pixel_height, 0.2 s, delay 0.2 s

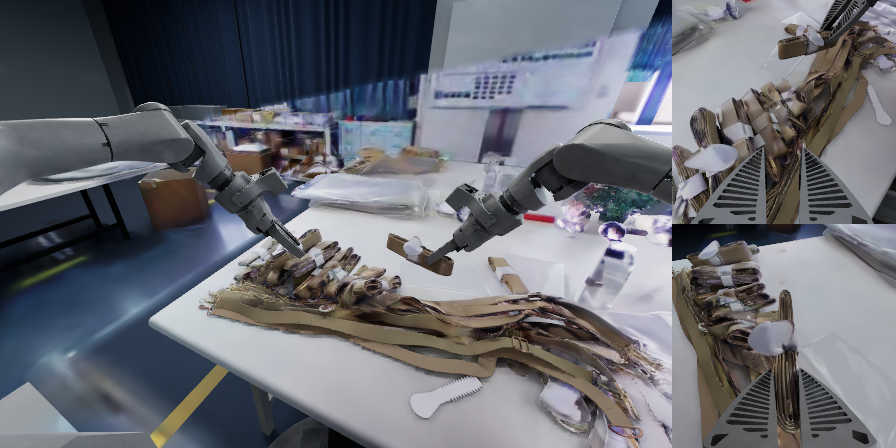R 258 414 604, -38 82 42, 73 -2 69, 29. L -105 378 599, 54 82 20, 35 0 -94, 44. Base. Camera 608, 0 46 89, 100 1 0

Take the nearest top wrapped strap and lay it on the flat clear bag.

R442250190501533500489 L286244221501479497501 B500500500
